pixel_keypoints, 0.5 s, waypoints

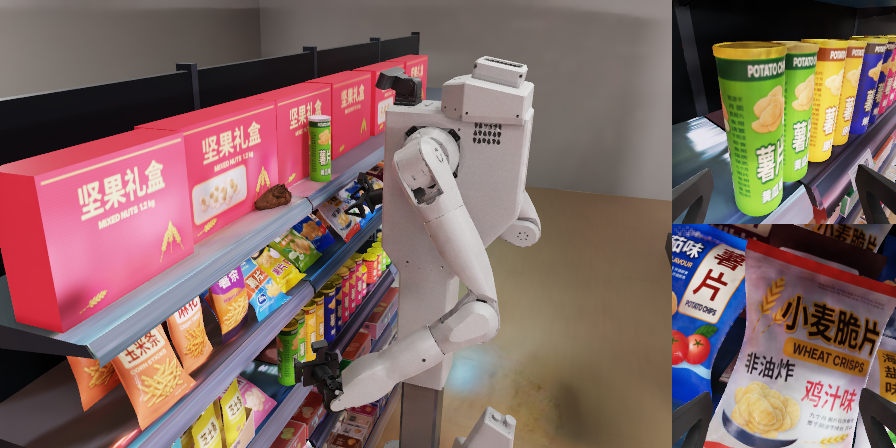R 52 -71 2158, -87 23 43, 23 -59 78, 89. L -78 405 1790, -36 -31 88, 93 -13 34, 89. Camera 1139, 0 -94 -34

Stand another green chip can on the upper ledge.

R544459500511483502517460498 L477756525480717524444731520
